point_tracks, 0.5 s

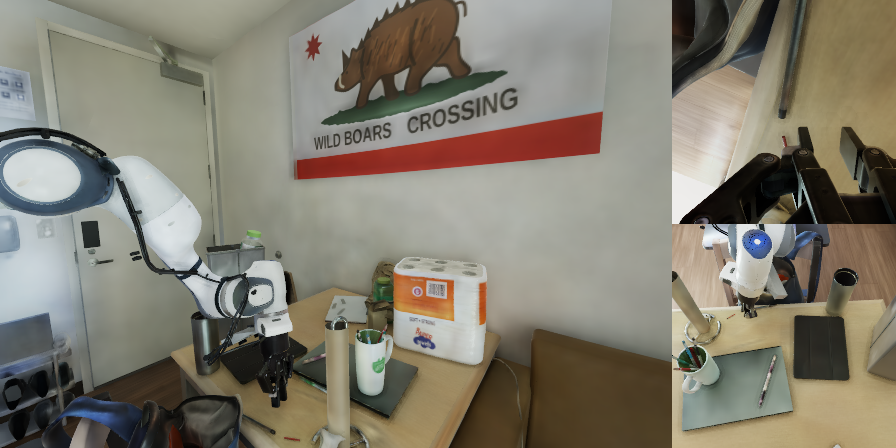R -144 440 680, 12 98 -12, 38 7 92, 28. Camera 568, -2 -99 -11
0: (274.6, 348.8, 0.695)
1: (273.4, 403.5, 0.658)
2: (284.3, 393.6, 0.702)

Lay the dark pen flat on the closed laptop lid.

0: (264.7, 363.4, 0.671)
1: (258.9, 421.7, 0.631)
2: (273.1, 411.7, 0.672)
